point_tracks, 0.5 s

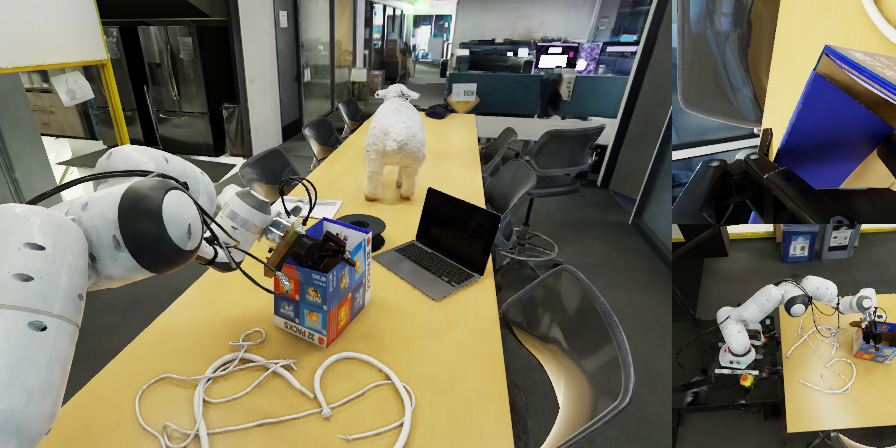R 21 127 952, 82 56 9, -55 76 35, 78. Camera 706, -1 -90 -44
0: (303.5, 249.3, 0.940)
1: (356.4, 262.1, 0.934)
2: (333.7, 290.9, 0.969)

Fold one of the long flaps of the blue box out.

0: (302.1, 245.8, 0.929)
1: (350.5, 268.4, 0.939)
2: (326.4, 288.1, 0.970)
